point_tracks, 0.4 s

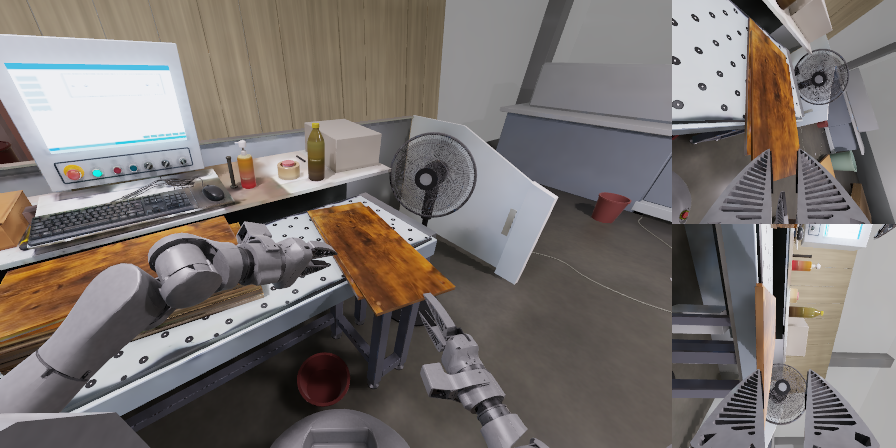R 238 217 711, -21 -55 81, -2 -83 -56, 59. L -21 81 646, 55 6 83, 56 -76 -32, 32. Base. Camera 615, 0 -85 -53
0: (452.4, 349.0, 0.613)
1: (424.4, 316.5, 0.733)
2: (429.6, 296.6, 0.688)
10: (292.4, 260.3, 0.546)
11: (333.1, 250.0, 0.638)
12: (321.1, 265.7, 0.654)
base: (0.000, 0.000, 0.000)

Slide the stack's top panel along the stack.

0: (454.1, 348.1, 0.608)
1: (425.5, 315.7, 0.728)
2: (430.9, 295.4, 0.683)
10: (274.3, 254.9, 0.554)
11: (314.6, 249.5, 0.651)
12: (303.9, 262.2, 0.662)
